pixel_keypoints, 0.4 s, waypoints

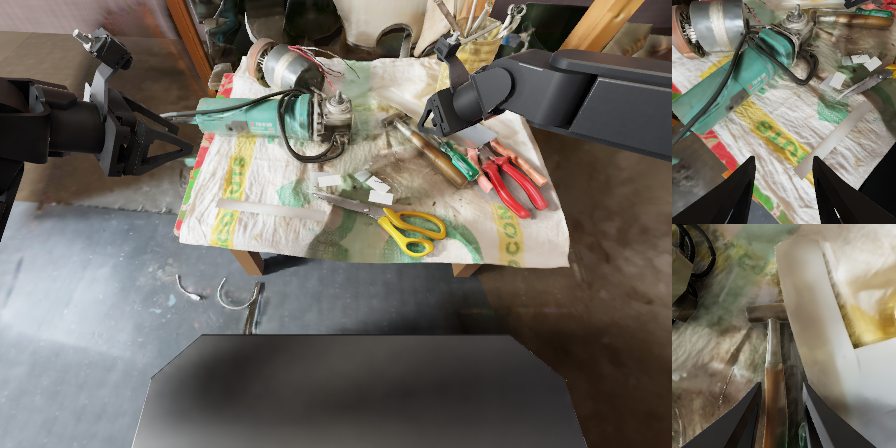R 172 -184 546, -36 3 93, 85 -40 34, 32. L -221 -117 413, 59 -10 80, 64 66 -39, 43. Base. Camera 431, -1 -50 -87

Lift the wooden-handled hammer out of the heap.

R643321530582366525601355522 L227352500353394498331355502 B500500500
